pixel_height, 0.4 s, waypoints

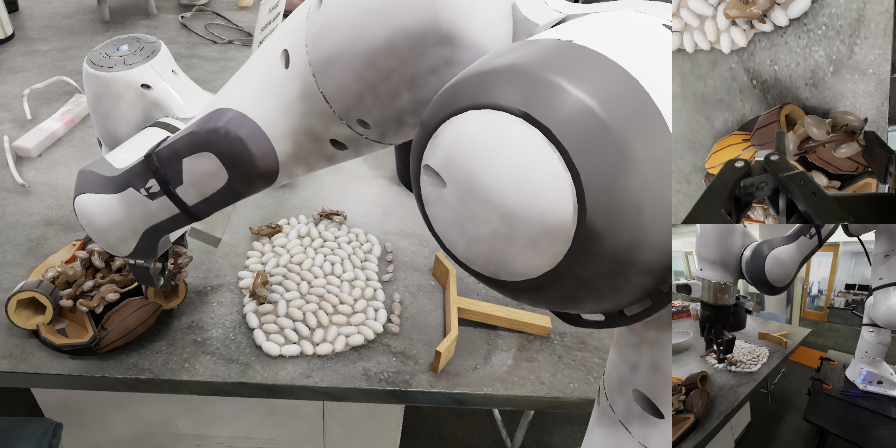R -217 575 583, -7 98 18, -20 16 -97, 62. Camera 717, 1 65 76, 100 -1 0

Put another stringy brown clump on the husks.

R097245121482555502501
